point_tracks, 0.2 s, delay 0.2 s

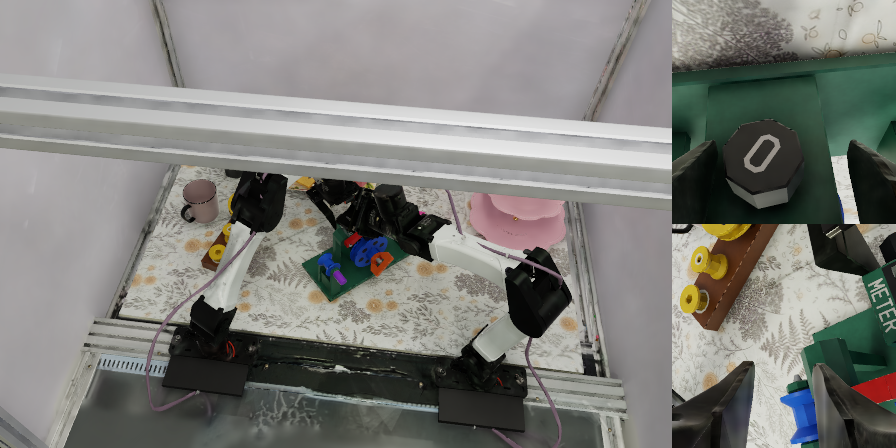R 26 -10 1340, -54 -29 79, 78 17 60, 31. L 26 -13 1524, 14 65 75, 84 -48 27, 66. Camera 1262, 0 -62 -78
0: (379.1, 235.7, 1.245)
1: (338.8, 217.5, 1.325)
2: (356.2, 221.4, 1.355)
10: (339.9, 186.4, 1.434)
11: (359.8, 211.1, 1.535)
12: (332.0, 227.0, 1.512)

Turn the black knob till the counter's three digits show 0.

0: (379.1, 235.7, 1.245)
1: (338.5, 217.5, 1.324)
2: (356.4, 221.5, 1.355)
10: (340.5, 188.1, 1.434)
11: (355.1, 215.0, 1.534)
12: (333.6, 227.2, 1.512)
